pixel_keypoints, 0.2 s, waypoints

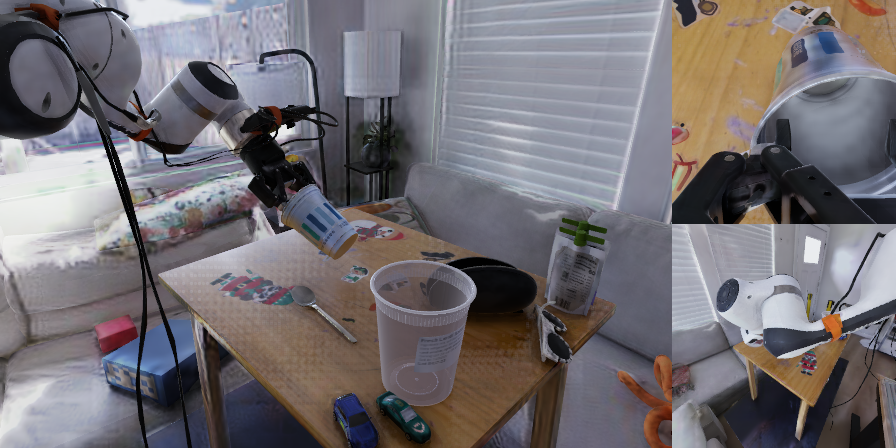R -57 -26 836, 61 78 -14, -58 32 -75, 59. Camera 392, -3 -92 -38

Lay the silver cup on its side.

R418430525474475519449496510
